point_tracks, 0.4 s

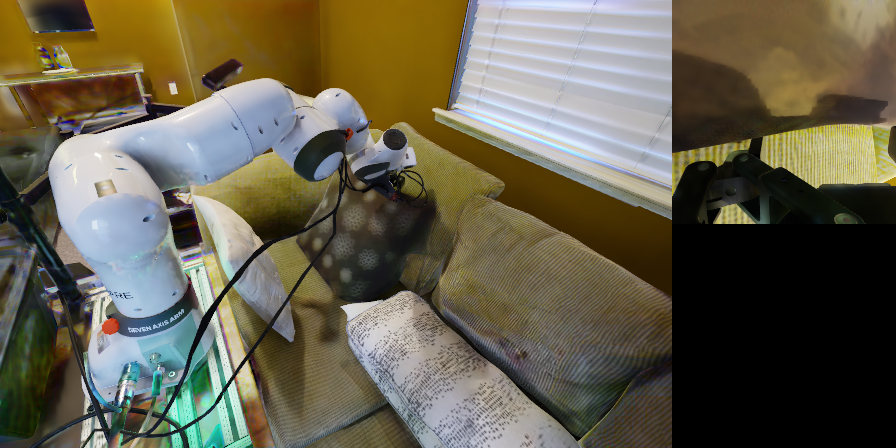R 183 -168 1248, 5 20 98, -81 -56 16, 88. Camera 919, 0 -81 -59
0: (386.9, 168.4, 1.130)
1: (395.8, 187.6, 1.239)
2: (372.1, 172.4, 1.256)

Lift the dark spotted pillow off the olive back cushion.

0: (368.3, 165.4, 1.082)
1: (378.1, 187.1, 1.190)
2: (350.9, 175.7, 1.202)
